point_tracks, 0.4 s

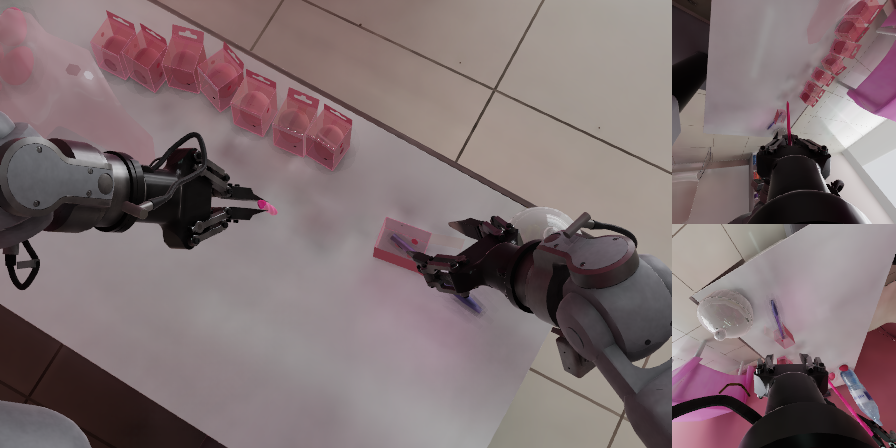R 112 19 1042, -45 -19 87, -80 51 -31, 61. L -76 -18 917, 62 5 78, 3 -100 4, 7. Camera 1112, 0 -31 -95
0: (497.5, 264.2, 0.937)
1: (460.7, 222.2, 1.054)
2: (406.2, 259.0, 1.029)
10: (169.1, 197.2, 0.824)
11: (260.6, 192.2, 0.918)
12: (259.7, 219.3, 0.917)

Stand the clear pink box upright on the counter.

0: (485.1, 227.9, 0.957)
1: (446.7, 208.3, 1.079)
2: (416.0, 266.4, 1.057)
10: (169.0, 197.4, 0.824)
11: (260.4, 196.0, 0.918)
12: (259.7, 215.8, 0.917)
